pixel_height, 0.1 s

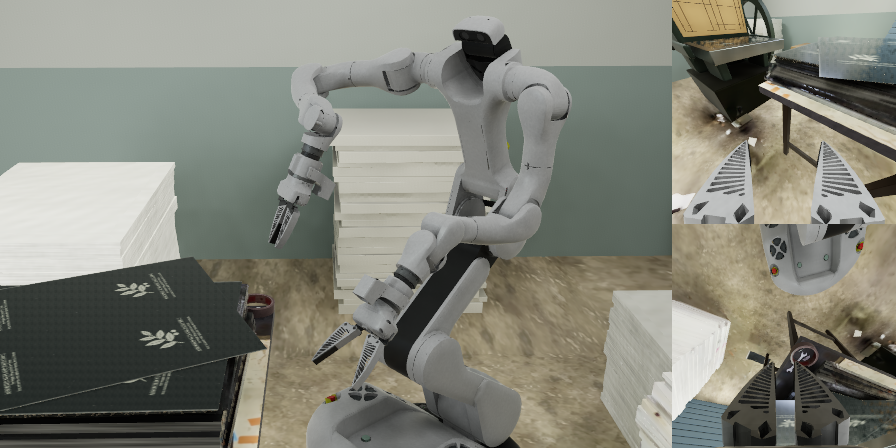R -157 726 1860, -38 91 -19, 46 0 -89, 33. L 0 843 1396, -60 63 -50, -64 -1 77, 119. Base. Camera 880, 0 34 94, 100 0 0

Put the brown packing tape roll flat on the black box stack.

R277241154500500500501 L336372037 B510497510
